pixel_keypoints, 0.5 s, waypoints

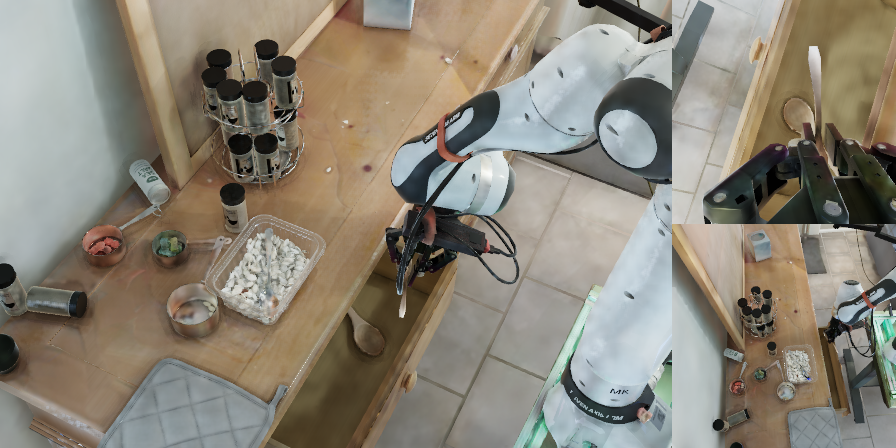R 125 94 1484, -30 78 55, -95 -28 -12, 16. Camera 1462, 0 -64 -77

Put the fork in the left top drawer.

R587552552560615555551615551
